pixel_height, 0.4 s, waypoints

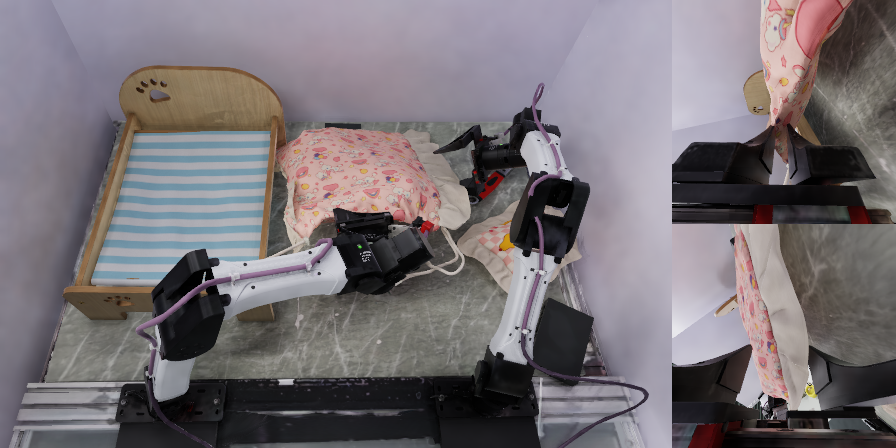R 282 864 680, -77 57 29, 34 75 -57, 86. L 32 749 470, -10 40 91, 15 91 -39, 16. Camera 969, 2 86 52, 100 -3 0

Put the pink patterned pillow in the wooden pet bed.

R442167112500497506501 L342217220500500500484
